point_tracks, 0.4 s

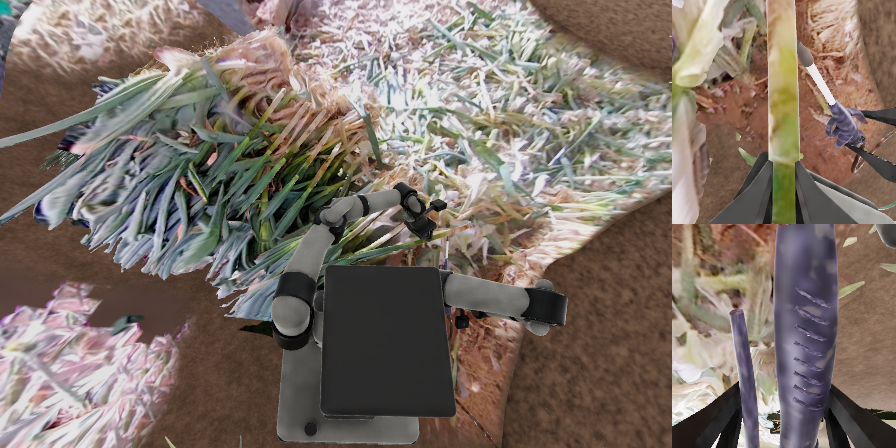R 402 240 1293, -6 0 100, -99 14 -6, 47. L 322 48 1266, 49 57 66, 47 46 -75, 12. Camera 1558, 0 -46 -89
0: (462.4, 298.1, 1.173)
1: (457.6, 289.7, 1.295)
2: (439.5, 292.5, 1.291)
10: (416.2, 217.6, 1.187)
11: (431.1, 239.9, 1.254)
12: (425.0, 235.5, 1.278)

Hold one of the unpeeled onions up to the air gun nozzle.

0: (462.8, 296.3, 1.173)
1: (451.8, 288.8, 1.294)
2: (445.8, 289.8, 1.292)
10: (416.4, 217.8, 1.186)
11: (431.0, 240.0, 1.254)
12: (425.7, 236.0, 1.275)
